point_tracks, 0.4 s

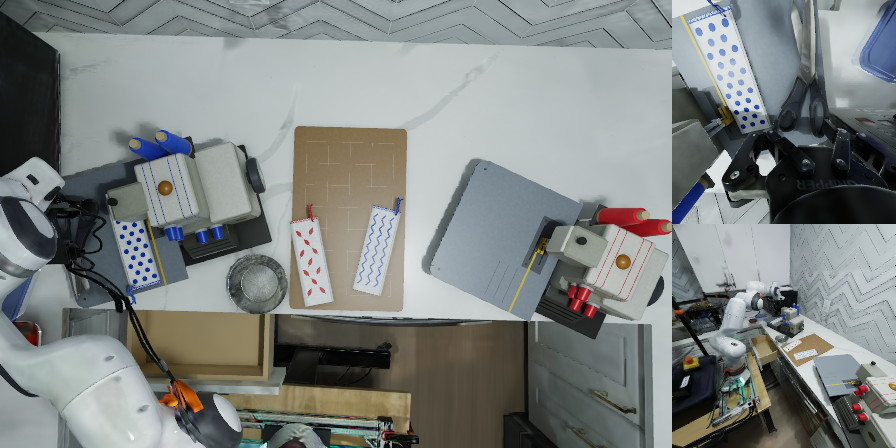R -539 -25 1022, 0 3 100, -100 2 0, 77. Camera 1147, 0 -3 -100
0: (37.3, 208.0, 0.902)
1: (96.1, 211.2, 1.022)
2: (48.4, 212.4, 1.021)

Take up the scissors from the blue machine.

0: (37.8, 207.0, 0.902)
1: (96.6, 210.4, 1.022)
2: (48.8, 211.4, 1.022)
